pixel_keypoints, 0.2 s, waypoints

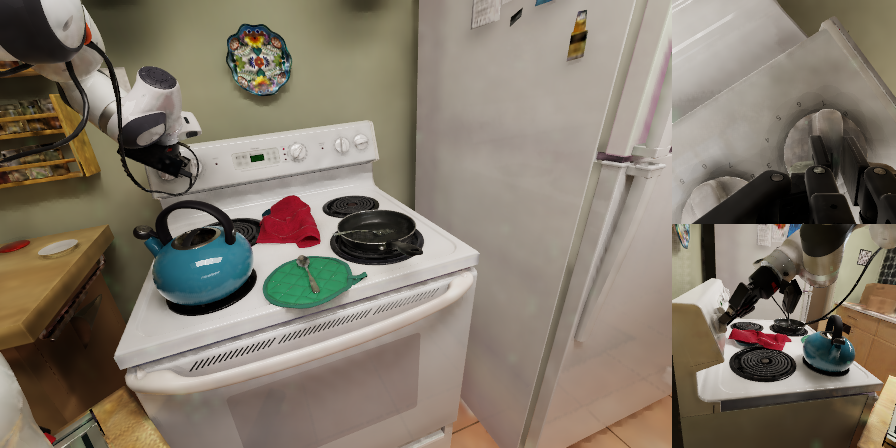R -508 -166 914, -41 40 82, -89 -39 -25, 14. Camera 394, -9 -90 -43

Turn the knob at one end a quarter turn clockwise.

R338388508335422498330415502
